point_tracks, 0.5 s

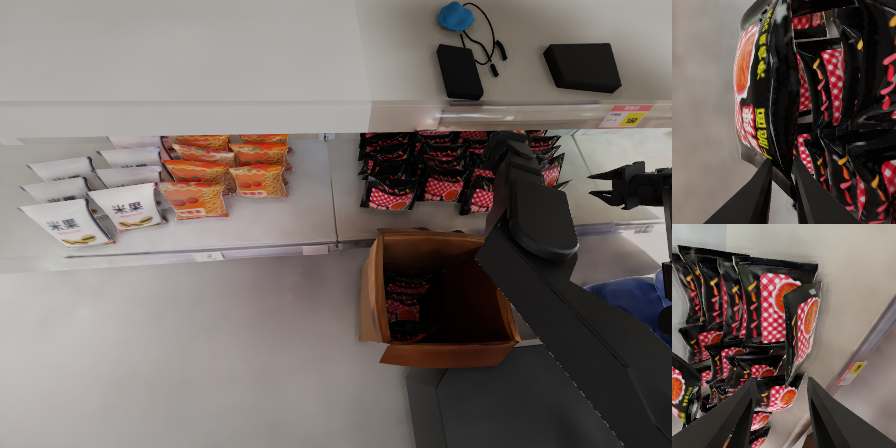R 674 -103 797, -28 -15 95, 28 93 24, 40. L 414 -222 806, 12 -58 81, -19 78 59, 17. Camera 820, 10 -36 -93
0: (652.7, 186.3, 0.683)
1: (593.5, 173.6, 0.790)
2: (595.5, 195.5, 0.804)
10: (508.4, 158.3, 0.709)
11: (489.7, 146.4, 0.817)
12: (496.6, 133.2, 0.795)

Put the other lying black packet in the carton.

0: (652.7, 186.3, 0.683)
1: (593.5, 173.5, 0.790)
2: (595.4, 195.5, 0.804)
10: (513.4, 158.0, 0.690)
11: (494.0, 145.2, 0.797)
12: (500.3, 133.1, 0.777)
